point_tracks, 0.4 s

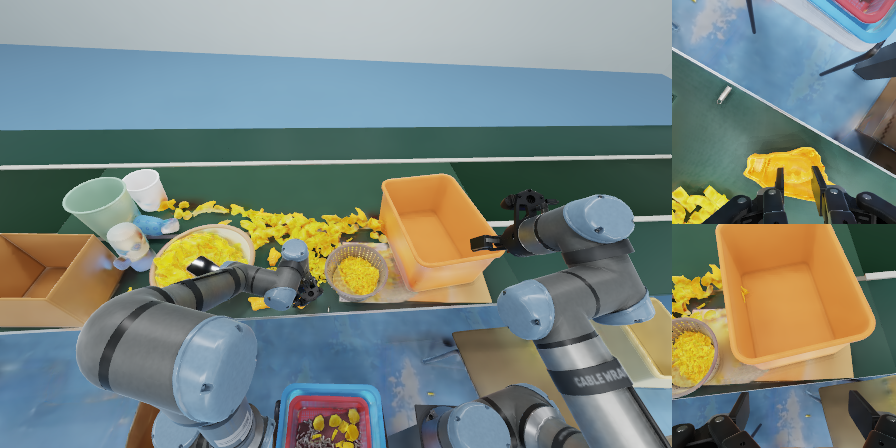R 403 64 717, -1 24 97, 100 4 0, 88. L -129 280 1016, -4 66 75, -81 41 -41, 28. Camera 995, 3 -66 -75
0: (520.3, 240.1, 0.601)
1: (469.4, 247.6, 0.717)
2: (510.5, 249.3, 0.717)
10: (299.2, 283.1, 0.927)
11: (295.6, 302.8, 1.006)
12: (306.7, 296.0, 1.026)

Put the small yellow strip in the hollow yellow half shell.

10: (299.0, 283.2, 0.926)
11: (293.8, 303.9, 1.003)
12: (308.5, 295.0, 1.029)
